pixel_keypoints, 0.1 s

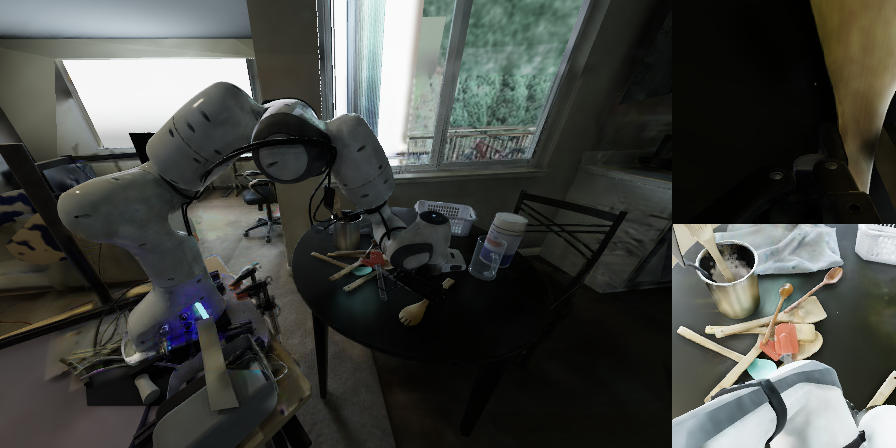R 313 256 744, 19 80 57, -62 -35 70, 21. Camera 592, -3 -89 -45

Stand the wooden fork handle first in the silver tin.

R593562481594602492589597473
